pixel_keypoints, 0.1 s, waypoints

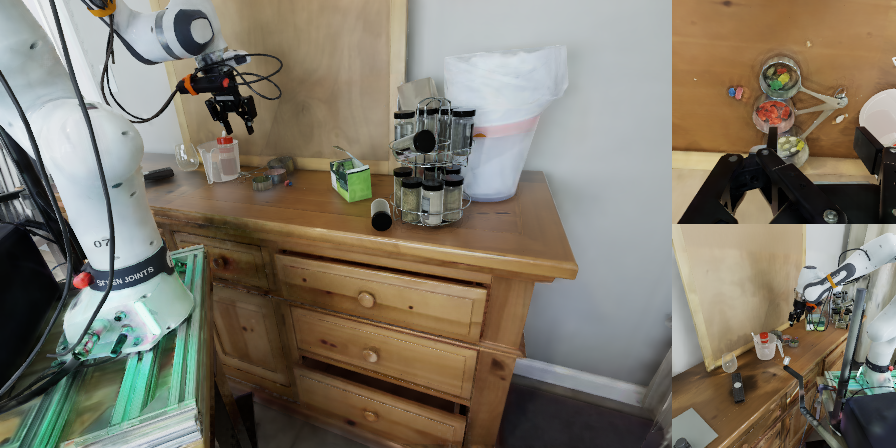R -277 -267 945, 15 75 64, -94 -9 33, 68. Camera 352, -8 -89 -46

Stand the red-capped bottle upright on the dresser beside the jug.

R382298566410356570385357561
